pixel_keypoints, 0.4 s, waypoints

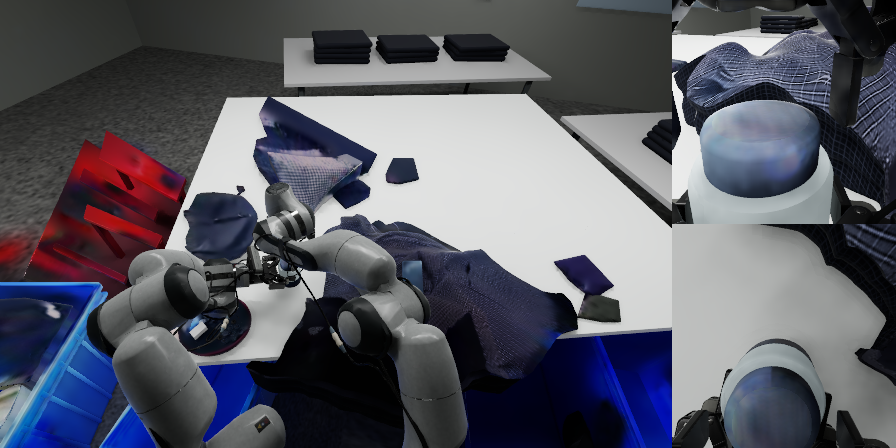R -176 140 1167, -1 70 72, 56 60 -57, 89. L -167 174 1206, 90 -4 44, 35 68 -64, 83. Camera 1096, 2 -69 -72

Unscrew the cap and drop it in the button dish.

R449526501449547492457567512 L425573500459578511454559490
